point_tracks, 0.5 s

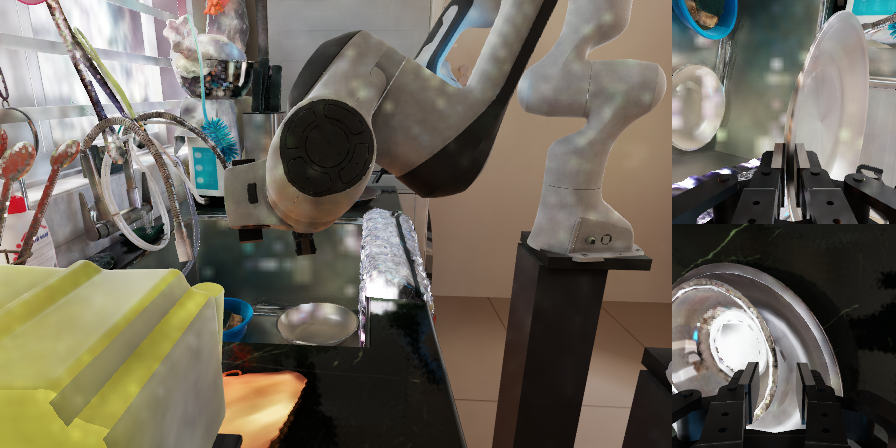R 96 -133 1183, -45 82 34, 88 48 -1, 24. L -56 -13 640, -15 13 98, -12 -99 11, 6. Camera 296, 0 -96 -29
0: (393.7, 135.0, 1.142)
1: (364.4, 170.8, 1.183)
2: (378.7, 178.7, 1.183)
10: (304.1, 200.1, 0.523)
11: (296.5, 206.7, 0.642)
12: (298.5, 224.2, 0.639)

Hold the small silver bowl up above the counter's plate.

0: (387.5, 143.6, 1.151)
1: (358.4, 178.7, 1.190)
2: (372.4, 186.6, 1.191)
10: (304.1, 200.2, 0.522)
11: (296.7, 208.7, 0.641)
12: (298.2, 222.2, 0.639)
